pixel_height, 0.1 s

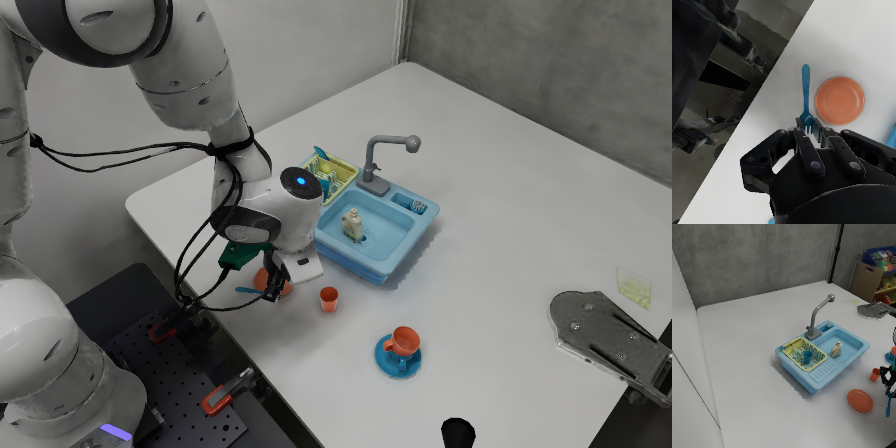R -126 793 521, -23 97 4, 25 2 97, 22. Camera 878, 0 74 67, 100 -1 0

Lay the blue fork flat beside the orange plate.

R277305054502498503478
